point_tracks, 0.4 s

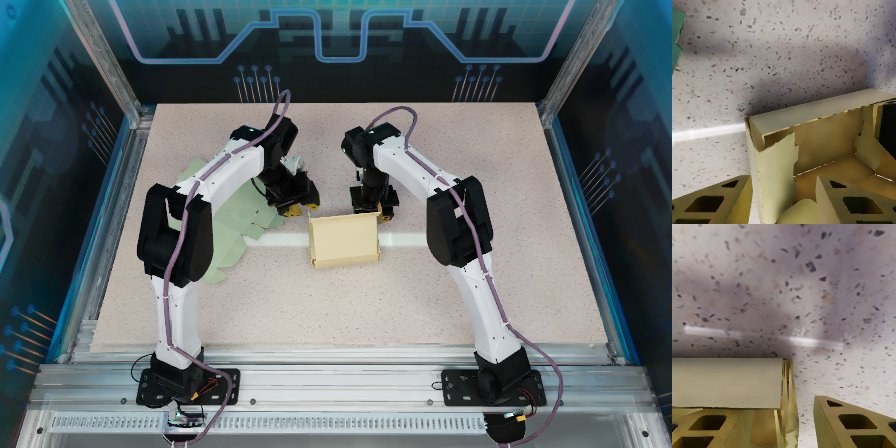R 85 -8 1057, 0 63 78, 99 -10 8, 30. L -68 -35 1007, 43 48 77, 90 -30 -31, 33. Camera 946, 0 -50 -86
0: (375.2, 185.1, 0.964)
1: (361.5, 221.6, 1.055)
2: (382.2, 219.5, 1.059)
10: (277.6, 179.0, 0.916)
11: (316.2, 204.9, 0.999)
12: (295.5, 212.4, 1.016)

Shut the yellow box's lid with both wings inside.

0: (375.4, 182.4, 0.954)
1: (362.2, 219.4, 1.046)
2: (383.3, 217.0, 1.050)
10: (277.6, 179.0, 0.916)
11: (316.4, 204.9, 0.999)
12: (295.4, 212.4, 1.016)
